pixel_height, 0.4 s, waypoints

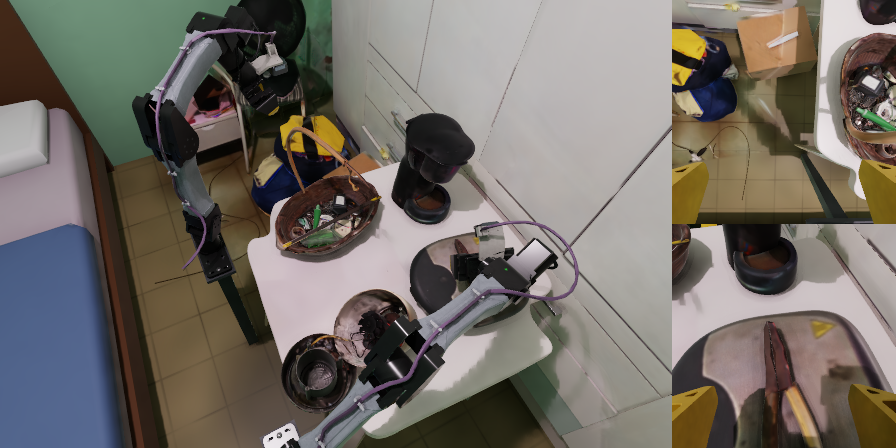R 329 799 494, -3 63 78, 99 -7 10, 79. L -183 660 895, 41 89 19, 46 -2 -89, 93. Camera 959, 0 81 59, 100 0 0

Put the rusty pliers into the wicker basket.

R478258150502495504501 L266099299
